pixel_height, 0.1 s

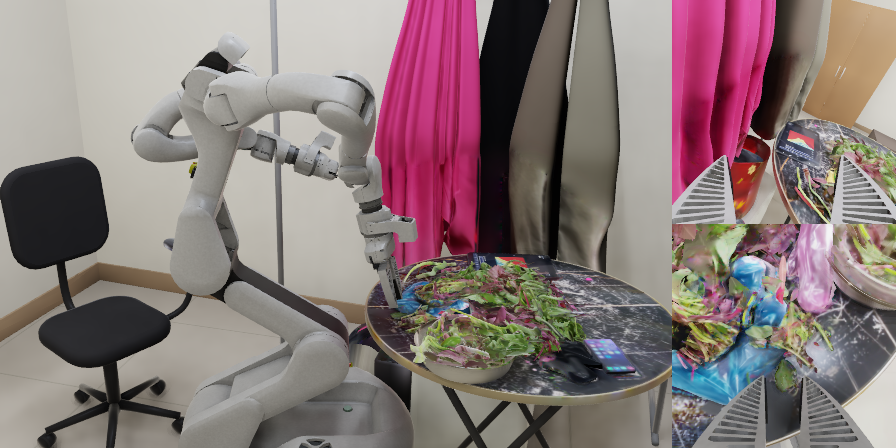R 149 799 1644, 25 96 -8, -32 1 -95, 40. L 109 623 2064, 94 34 0, 11 -32 -94, 118. Base. Camera 852, 0 34 94, 100 0 0

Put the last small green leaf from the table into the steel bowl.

R395300049500500500501 L373183229 B500500500
